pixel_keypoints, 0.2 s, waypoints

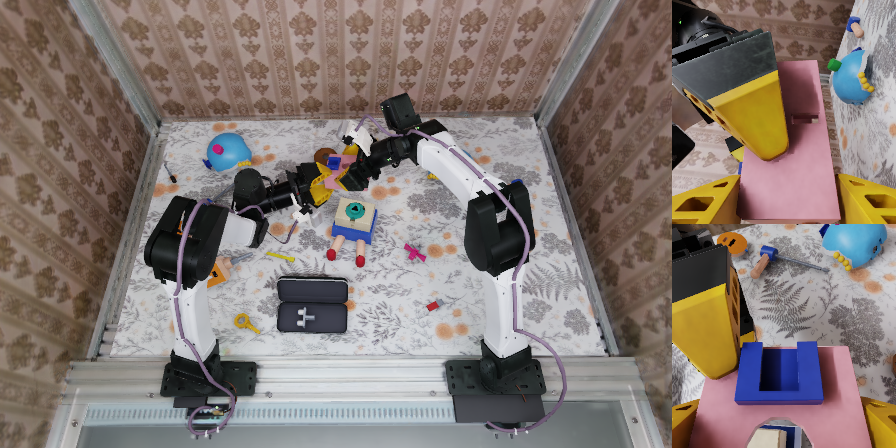R 15 -127 965, -81 23 54, 18 -78 60, 70. L -18 -100 960, 94 -32 12, 10 59 80, 44. Camera 958, -3 -49 -87

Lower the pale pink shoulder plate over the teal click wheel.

R552393498505429511509407485 L442459499494452505489418494
